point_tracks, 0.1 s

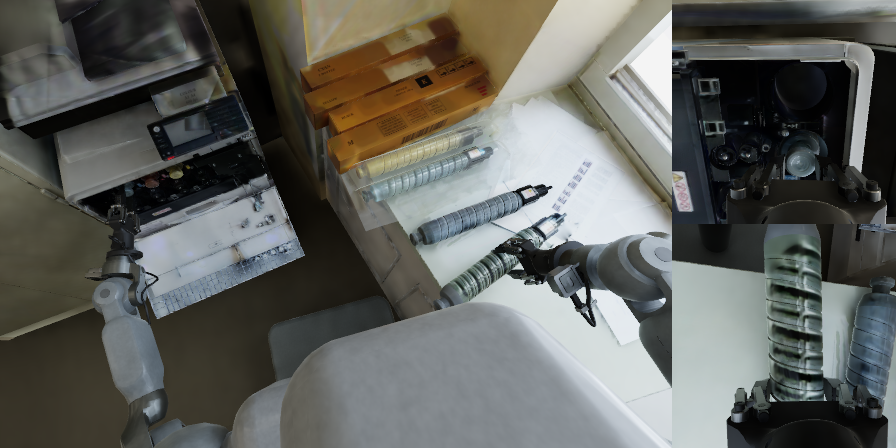R 385 86 788, -18 9 98, -52 -85 -2, 58. L -568 -87 912, -16 -92 35, -1 -35 -94, 33. Camera 839, 0 -35 -94
0: (540.5, 262.1, 0.670)
1: (509.1, 275.1, 0.789)
2: (492.2, 246.7, 0.787)
10: (123.7, 233.1, 0.870)
11: (120.1, 187.2, 0.887)
12: (131.8, 195.9, 0.937)

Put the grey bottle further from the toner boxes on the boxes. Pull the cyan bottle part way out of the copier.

0: (544.4, 257.5, 0.656)
1: (504.9, 258.5, 0.776)
2: (497.9, 244.7, 0.771)
10: (123.8, 233.1, 0.870)
11: (123.9, 190.0, 0.902)
12: (128.3, 193.3, 0.921)
